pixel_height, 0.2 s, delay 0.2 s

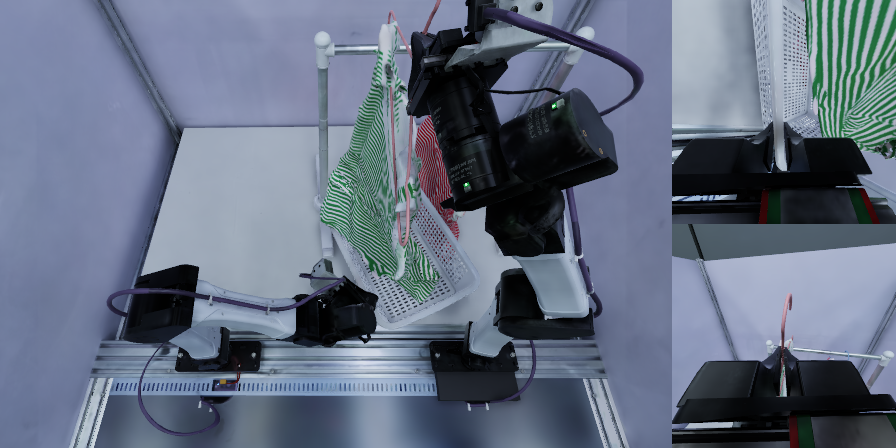R 92 251 385, -20 -33 92, 98 0 21, 4. L 63 840 292, 40 57 72, 62 -74 26, 14. Camera 951, -2 86 51, 100 2 0

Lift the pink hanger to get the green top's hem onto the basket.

R410041701501499495496 L377299113502499498486
